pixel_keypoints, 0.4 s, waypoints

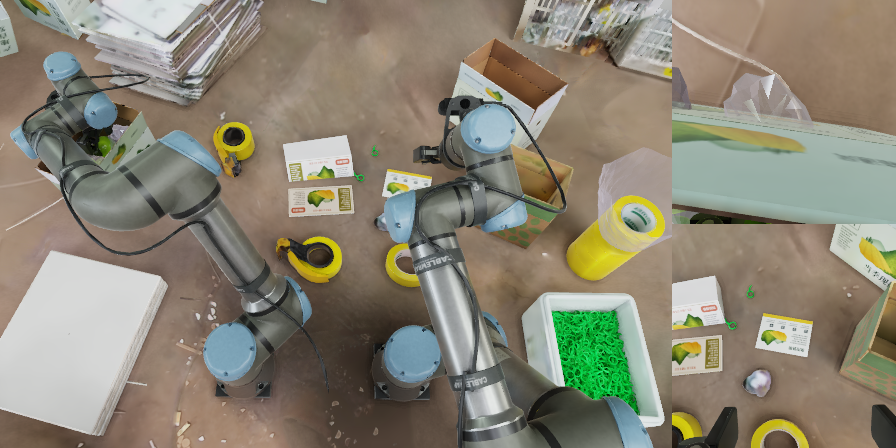R 236 -139 1027, 2 1 100, 100 1 -2, 87. L -672 -232 1374, -12 43 89, 25 -86 45, 72. Camera 1269, -1 -46 -89

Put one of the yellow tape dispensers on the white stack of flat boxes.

L259309415280335421270372422
